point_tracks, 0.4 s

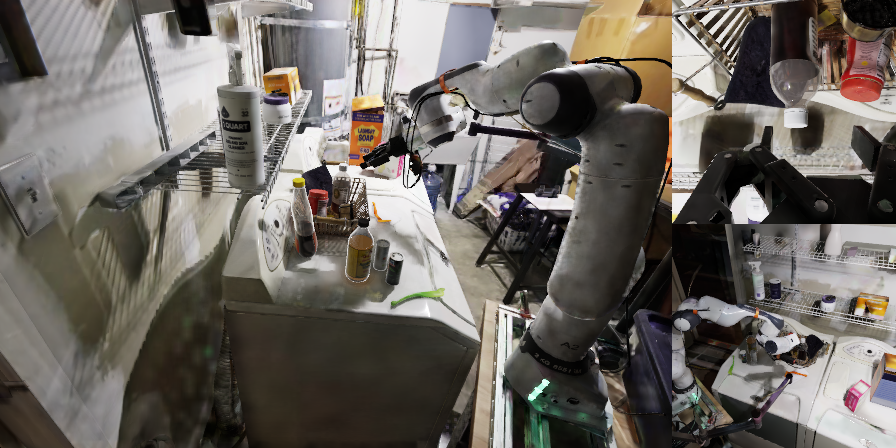R 95 -214 1132, -85 33 41, -20 52 -83, 70. Camera 630, 6 -85 -53
0: (395.1, 147.9, 1.083)
1: (364.8, 158.1, 1.170)
2: (361.5, 167.5, 1.095)

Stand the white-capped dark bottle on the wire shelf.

0: (391.0, 148.1, 1.096)
1: (360.6, 157.1, 1.180)
2: (357.1, 165.9, 1.104)
